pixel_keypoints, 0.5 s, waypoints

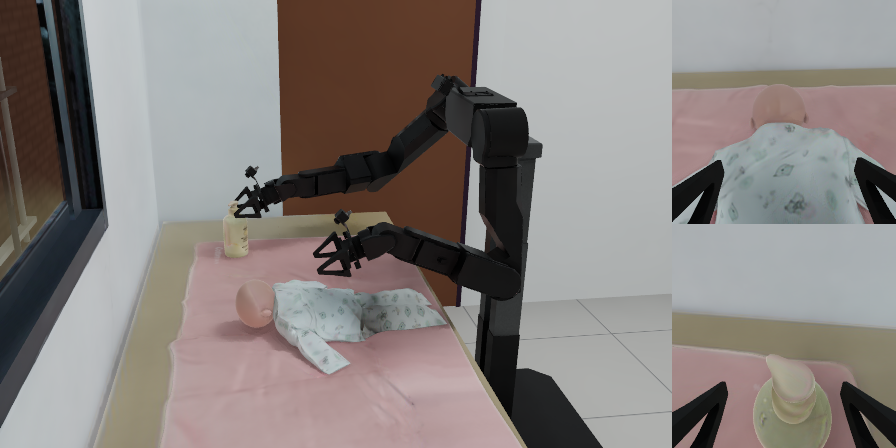R -303 -44 2107, -90 42 -9, -25 -33 91, 89. L -39 92 1690, -93 36 1, -12 -34 93, 99. Camera 832, 0 -94 -34

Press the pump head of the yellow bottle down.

R436434495400461507398454482
